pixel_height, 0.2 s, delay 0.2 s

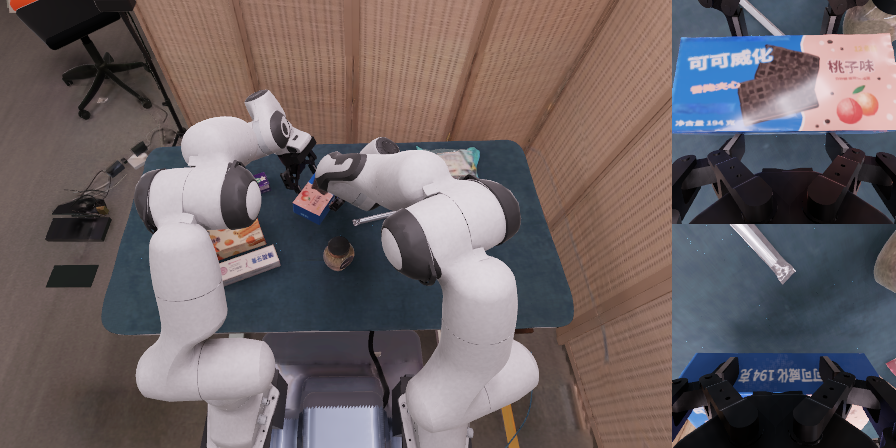R 1 1028 699, -37 91 19, -49 -1 -87, 85. L -100 1026 755, 36 91 -21, -49 0 -87, 85. Camera 1124, -1 86 50, 100 1 0

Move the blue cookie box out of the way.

R338202058502500500500 L310190057499500499500
